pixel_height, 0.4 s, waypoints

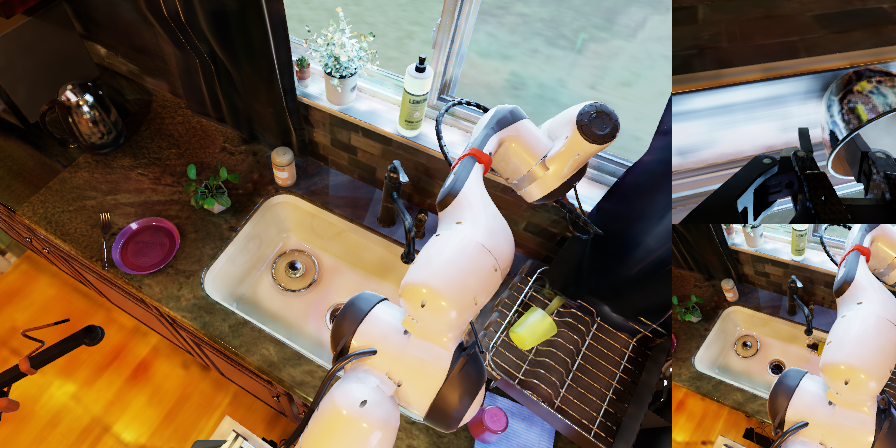R 424 752 668, 7 84 54, -84 -24 49, 30. Camera 1074, 0 84 55, 100 0 0

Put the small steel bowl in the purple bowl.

R521159321500499500470
